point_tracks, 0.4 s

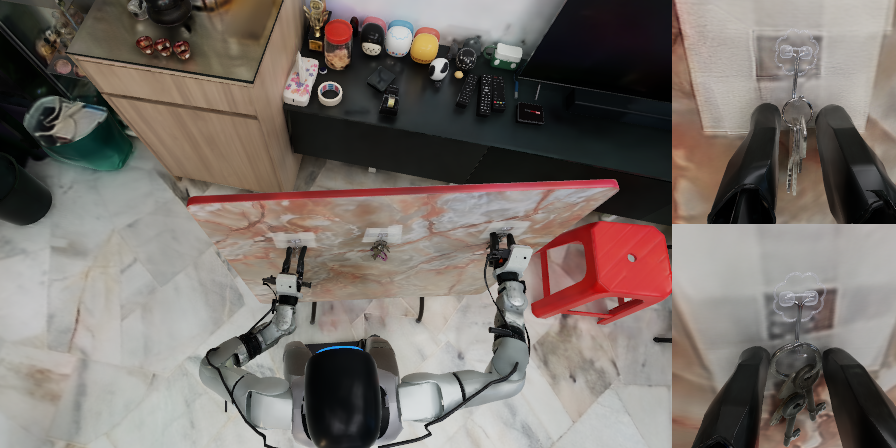R 421 37 1023, 9 -81 58, 100 9 -2, 27. L -102 68 1039, 11 -95 31, 99 10 -4, 18. Camera 1440, 0 -35 -94
0: (509.0, 280.4, 0.954)
1: (492.1, 237.5, 1.024)
2: (510.6, 239.3, 1.023)
10: (289.6, 296.7, 1.002)
11: (303.6, 251.0, 1.038)
12: (289.2, 249.4, 1.040)

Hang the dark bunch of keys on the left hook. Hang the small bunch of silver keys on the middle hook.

0: (509.0, 279.9, 0.953)
1: (493.7, 237.0, 1.023)
2: (508.8, 238.4, 1.022)
10: (289.7, 296.6, 1.003)
11: (301.6, 250.7, 1.039)
12: (291.1, 249.6, 1.040)
